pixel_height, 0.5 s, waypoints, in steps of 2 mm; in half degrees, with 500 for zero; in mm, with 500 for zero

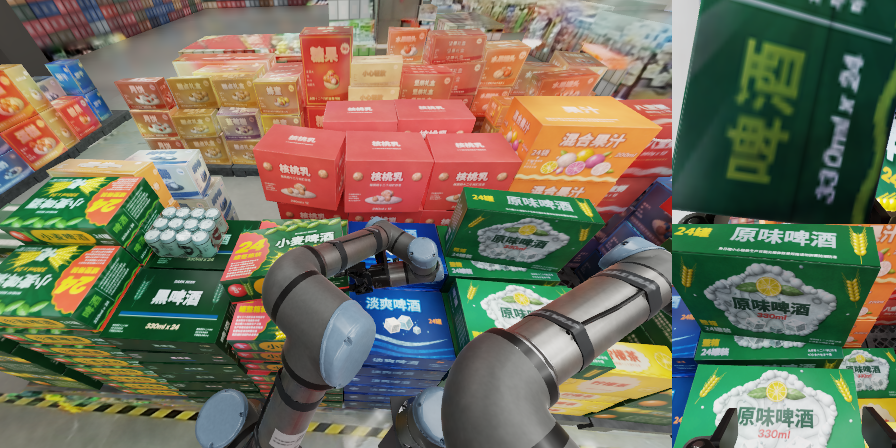R 651 537 347, 5 76 65, 100 0 -8, 87. L -18 743 477, -97 23 1, 23 97 1, 88. Camera 1865, -2 71 71, 100 3 0

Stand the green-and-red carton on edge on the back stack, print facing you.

R626276664500500500500 L333268585480513499499
